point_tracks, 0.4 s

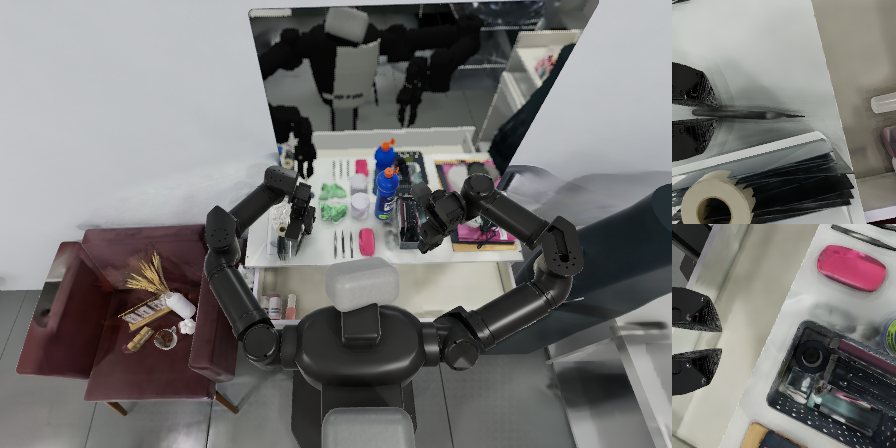R 298 84 1179, 2 50 87, 90 -39 20, 16. L -124 33 1380, -6 48 87, -97 -23 6, 8. Camera 1220, -2 -50 -86
0: (435.5, 232.1, 1.075)
1: (422.8, 252.0, 1.176)
2: (432.2, 247.5, 1.183)
10: (302.9, 216.8, 1.275)
11: (299.9, 231.7, 1.381)
12: (307.0, 233.4, 1.379)

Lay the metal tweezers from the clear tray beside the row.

0: (435.5, 232.0, 1.075)
1: (422.7, 252.0, 1.176)
2: (432.3, 247.4, 1.183)
10: (309.5, 217.8, 1.260)
11: (308.0, 232.7, 1.366)
12: (313.0, 234.2, 1.364)
